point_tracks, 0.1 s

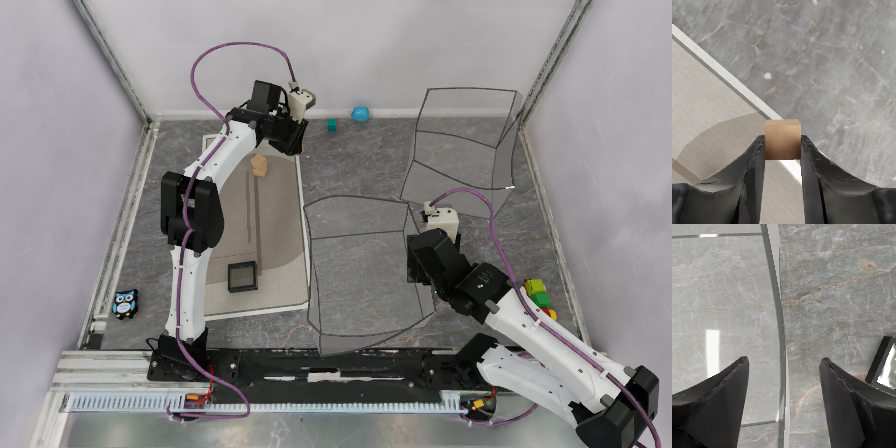R 193 80 896, -3 -31 95, 100 -6 1, 53. L -106 -206 1100, 46 -8 88, 75 56 -34, 24. Camera 966, -1 -49 -87
0: (440.4, 286.5, 0.782)
1: (408.4, 262.3, 0.895)
2: (442.3, 260.4, 0.896)
10: (268.4, 141.5, 0.993)
11: (301.8, 150.1, 1.092)
12: (289.9, 141.9, 1.107)

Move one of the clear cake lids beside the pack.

0: (440.4, 286.5, 0.782)
1: (408.3, 262.3, 0.895)
2: (442.5, 260.3, 0.896)
10: (246.1, 138.3, 0.969)
11: (279.8, 145.0, 1.070)
12: (274.5, 141.1, 1.077)
